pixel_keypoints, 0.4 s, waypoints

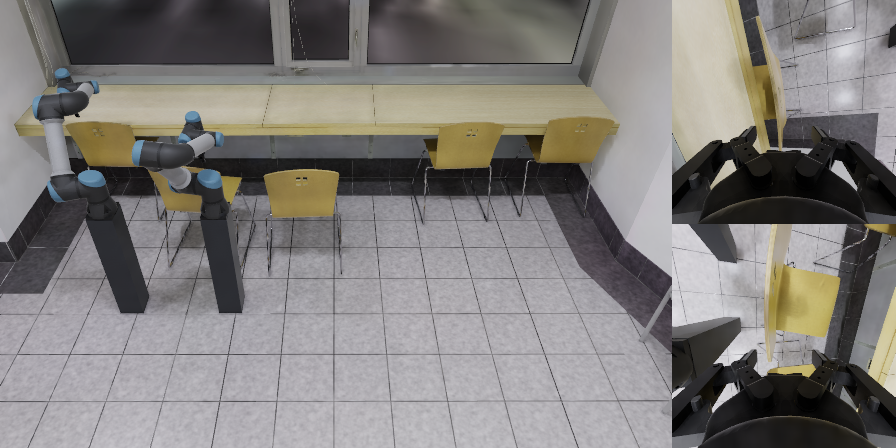R -731 -380 3030, 1 59 81, -5 -81 59, 85. L -1564 -692 3349, 0 58 82, -15 81 -57, 85. Camera 1819, 0 -77 -64

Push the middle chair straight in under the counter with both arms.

R365378499368412499370391499 L263307496266339495274321496
